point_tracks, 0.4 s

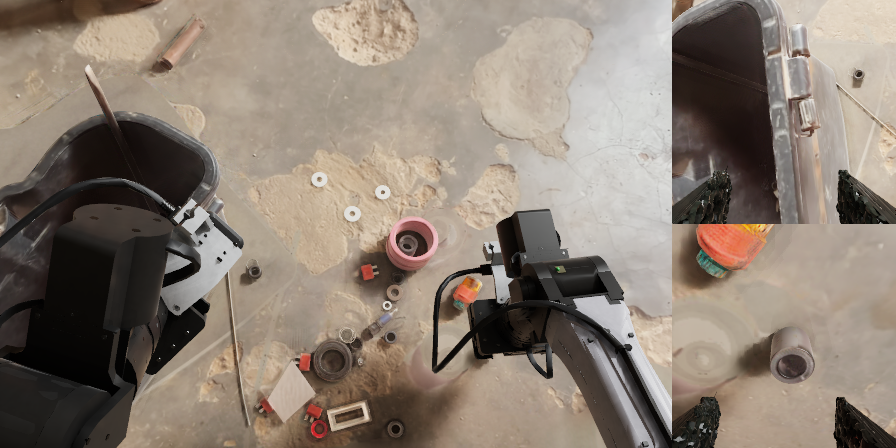R 219 151 798, 1 36 93, 100 -8 2, 58. L -167 42 546, -10 -28 96, 68 68 27, 53. Camera 877, 0 -32 -95
0: (527.1, 318.1, 0.686)
1: (471.8, 340.2, 0.797)
2: (529.8, 335.3, 0.798)
10: (119.6, 328.7, 0.431)
11: (182.2, 296.3, 0.556)
12: (120.5, 243.3, 0.536)

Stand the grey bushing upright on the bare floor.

0: (528.6, 326.9, 0.708)
1: (474.0, 342.0, 0.821)
2: (530.3, 338.4, 0.822)
10: (119.3, 328.9, 0.431)
11: (182.1, 296.7, 0.556)
12: (120.0, 243.4, 0.536)
